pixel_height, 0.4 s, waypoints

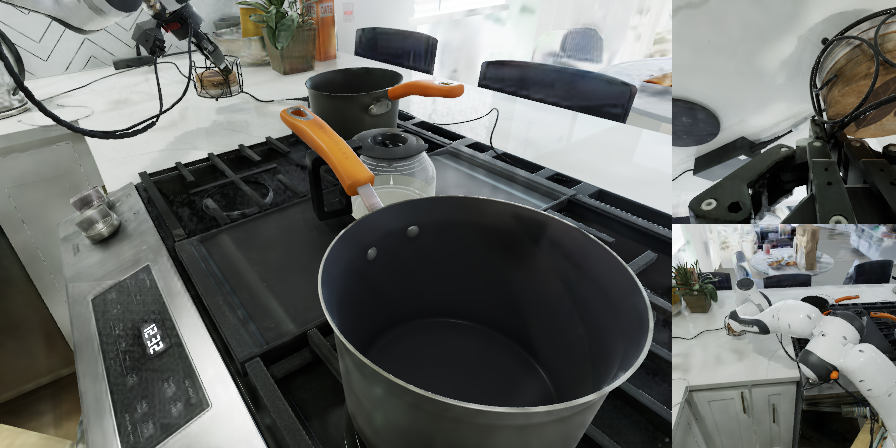R -270 223 1025, 41 84 35, -55 -8 83, 4. Camera 333, -3 54 84, 100 5 0

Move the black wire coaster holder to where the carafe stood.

R158062135500458500496
